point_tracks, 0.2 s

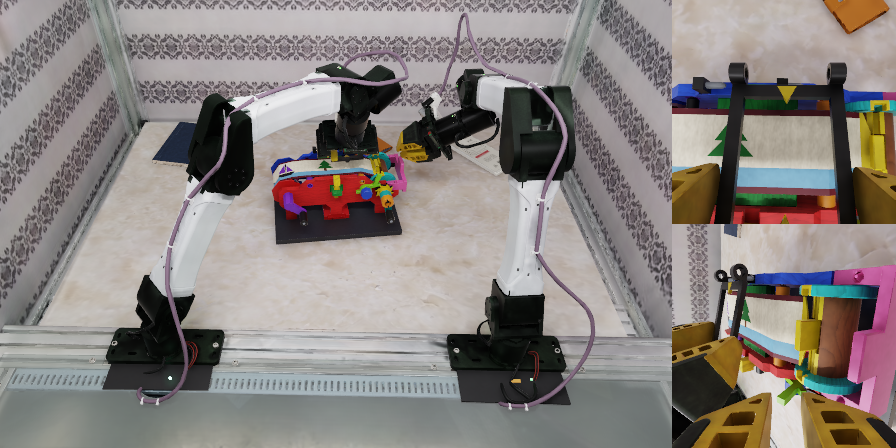R 142 -156 1120, -83 33 45, 56 53 64, 13. L 20 -154 1117, -6 24 97, 99 -7 8, 67. Camera 820, 0 -73 -69
0: (456.1, 127.1, 1.066)
1: (399.5, 145.4, 1.109)
2: (407.0, 155.2, 1.131)
10: (350.7, 127.3, 1.001)
11: (366.1, 149.9, 1.120)
12: (325.0, 152.5, 1.113)

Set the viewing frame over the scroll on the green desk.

0: (456.1, 127.2, 1.066)
1: (399.6, 145.7, 1.110)
2: (406.8, 155.1, 1.131)
10: (350.4, 128.9, 1.003)
11: (355.7, 153.4, 1.120)
12: (333.8, 154.3, 1.116)
